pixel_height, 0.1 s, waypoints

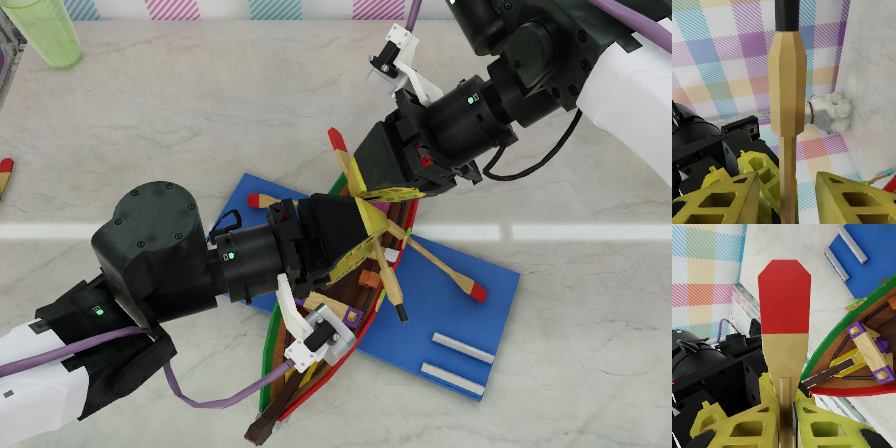R 14 444 267, -76 62 -19, 57 78 26, 6. L 20 453 229, 94 11 32, -14 99 7, 28. Camera 714, -2 89 46, 100 2 0

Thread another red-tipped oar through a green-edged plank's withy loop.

R364188270500500500494 L371230261500500500497
